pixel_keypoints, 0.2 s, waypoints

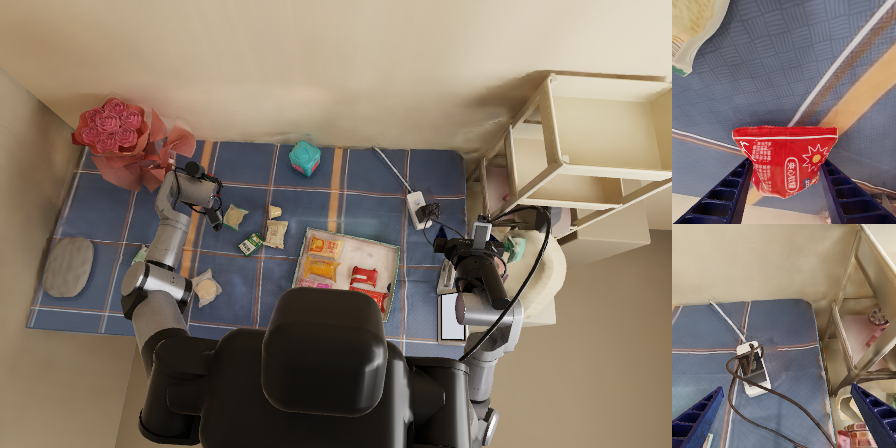R 330 11 1049, 5 -64 77, 100 7 -1, 103. L -419 -106 1287, -16 -2 99, -90 41 -14, 54. Camera 1234, 1 -29 -96

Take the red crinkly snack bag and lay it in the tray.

R634555500601504500648509500 L363446498360456499379444498
